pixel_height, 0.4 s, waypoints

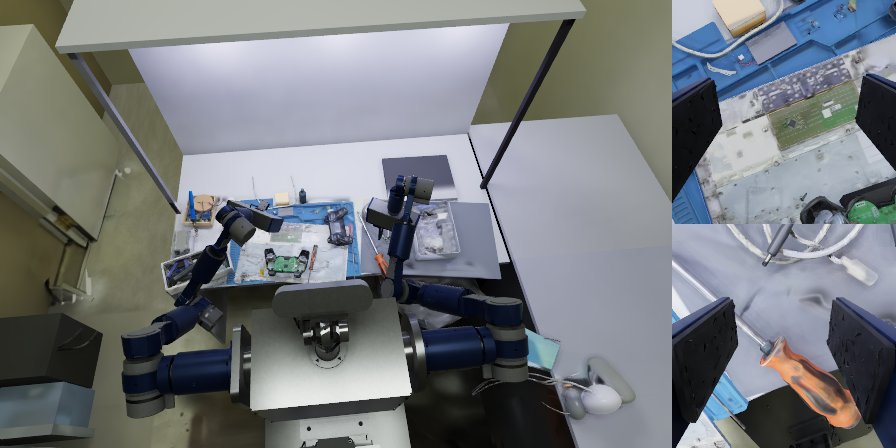R 157 1179 629, 0 100 0, 91 0 -42, 47. L -231 1129 684, 22 85 48, 91 1 -42, 70. Camera 1258, -1 86 50, 100 1 0

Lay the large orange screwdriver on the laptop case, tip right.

R386248080500449500501 L271218129500500500501
